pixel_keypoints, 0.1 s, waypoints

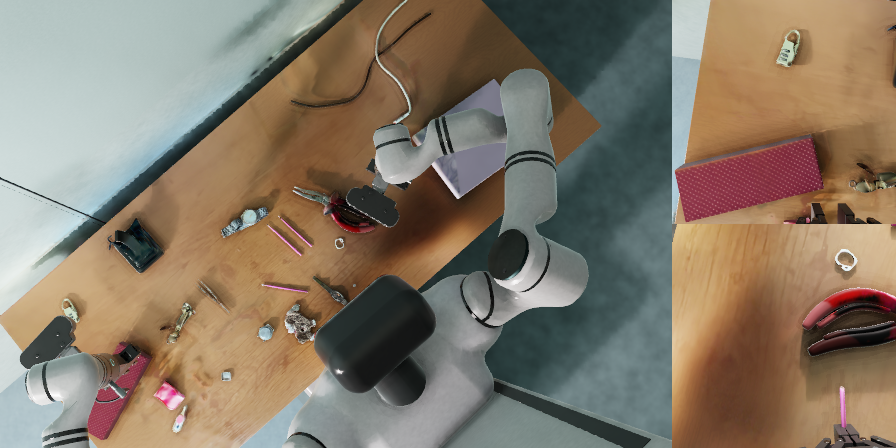R 104 -93 1400, 4 8 100, -87 -49 7, 3. L -386 260 1268, 0 14 99, 67 -73 10, 18. Camera 1419, 0 -14 -99

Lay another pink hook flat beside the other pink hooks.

R508466482511474484503475483 L272717500301696500285723500
